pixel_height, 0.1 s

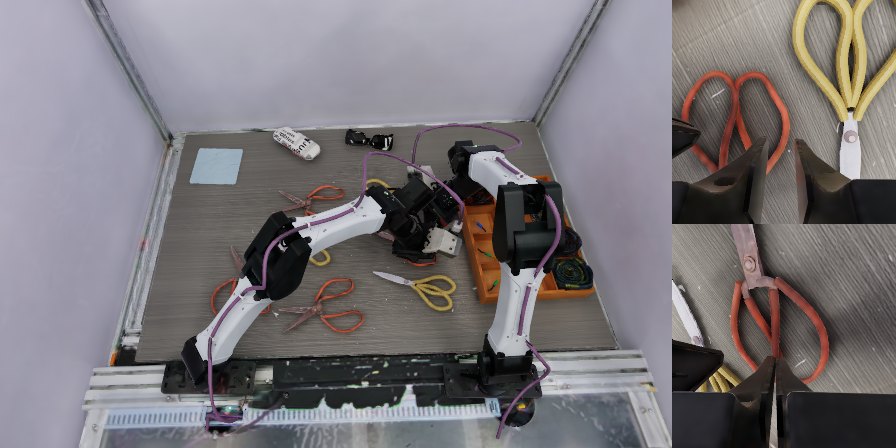R 202 901 516, -57 82 -8, 57 46 69, 0. L 172 899 447, 57 81 -15, -38 9 -92, 22. Camera 955, -3 86 51, 100 3 0

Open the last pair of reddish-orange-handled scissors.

R425234030500500500500 L417258035502500499501
